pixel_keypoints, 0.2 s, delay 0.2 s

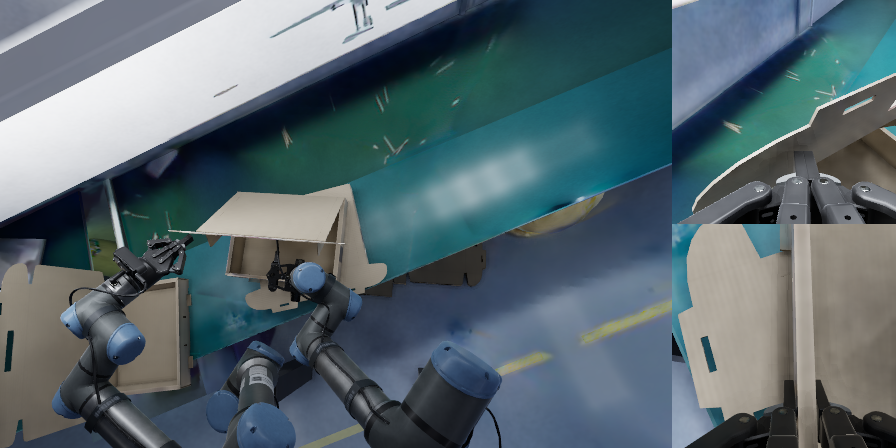R -135 185 1246, -24 17 96, 10 -97 20, 13. L -393 42 1018, 62 -60 51, 77 57 -28, 1. Camera 1323, -18 -22 -96

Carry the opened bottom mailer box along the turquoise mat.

R464583500458589501459580499 L309539482353505490350500488
